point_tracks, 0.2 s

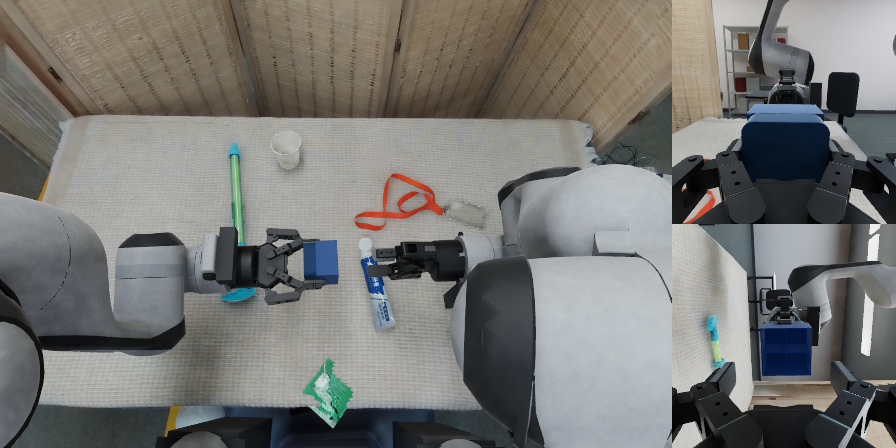R 67 71 685, -100 4 -2, 1 -41 -91, 85. L -34 71 681, 100 -4 3, 5 91 -40, 60. Camera 846, 0 -40 -92
0: (439.4, 260.9, 0.688)
1: (370.7, 272.1, 0.733)
2: (376.3, 253.8, 0.638)
10: (249.7, 266.7, 0.678)
11: (317.9, 285.6, 0.665)
12: (316.5, 242.8, 0.698)

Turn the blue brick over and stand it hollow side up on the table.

0: (439.4, 260.9, 0.689)
1: (370.7, 272.0, 0.734)
2: (376.4, 253.9, 0.638)
10: (249.9, 268.1, 0.679)
11: (317.6, 275.7, 0.675)
12: (316.9, 254.2, 0.691)
